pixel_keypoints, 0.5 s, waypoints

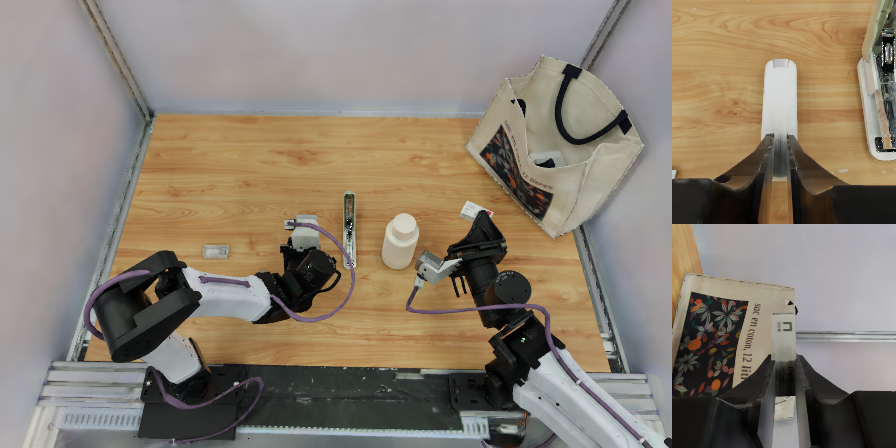R 270 -7 854, -20 -84 50, 0 -51 -86, 15. L -66 66 1009, 3 -55 83, 100 3 -2, 9. Camera 970, -1 -50 -86

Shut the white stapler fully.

R666580500639501497644488503 L464597496475544497465544497
